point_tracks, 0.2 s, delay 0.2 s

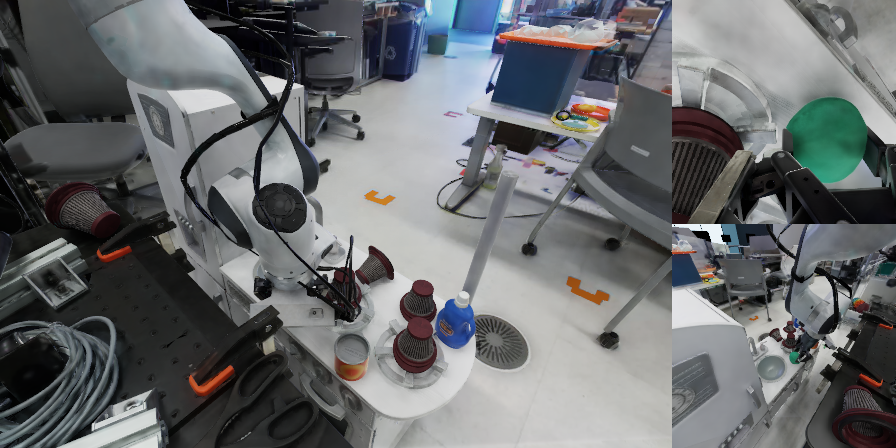R -87 161 715, -5 53 84, -100 2 -8, 54. Camera 595, 3 -81 -59
0: (291.2, 277.5, 0.613)
1: (312.0, 299.5, 0.717)
2: (276.9, 300.9, 0.712)

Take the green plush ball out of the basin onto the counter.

0: (291.2, 277.5, 0.612)
1: (319.8, 299.3, 0.718)
2: (268.8, 301.0, 0.710)
